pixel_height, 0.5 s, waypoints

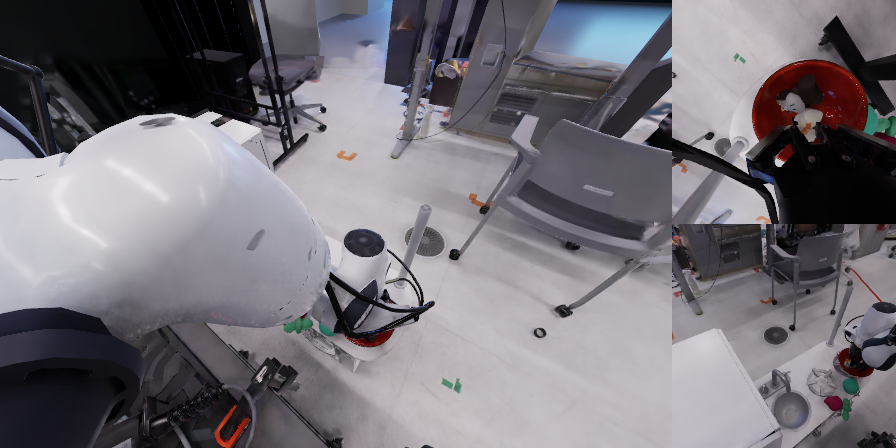R 46 666 220, 5 100 -2, -97 4 -24, 29. Camera 719, -4 77 63, 100 5 0

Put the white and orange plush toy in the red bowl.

R364312057500501499471
